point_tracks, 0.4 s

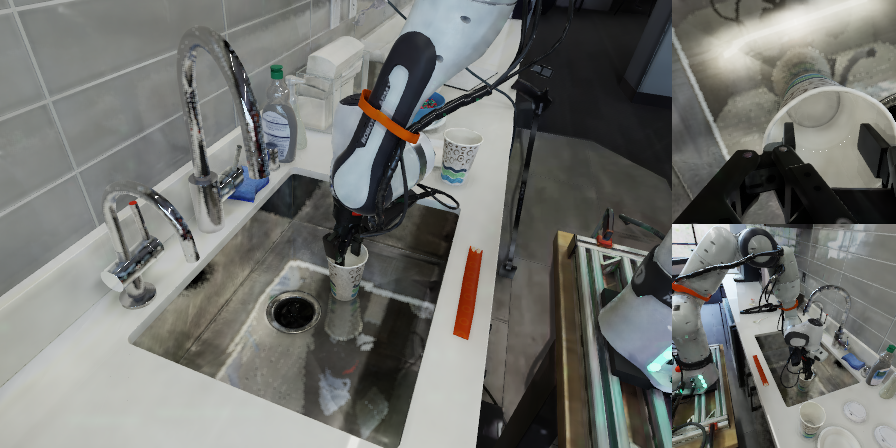R 25 70 874, -4 78 62, -63 46 -62, 51. Camera 693, 4 -79 -61
0: (351.4, 211.5, 0.799)
1: (358.1, 248.9, 0.896)
2: (337.1, 266.4, 0.852)

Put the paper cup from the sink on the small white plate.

0: (351.7, 214.0, 0.807)
1: (357.8, 251.2, 0.904)
2: (337.5, 268.4, 0.859)
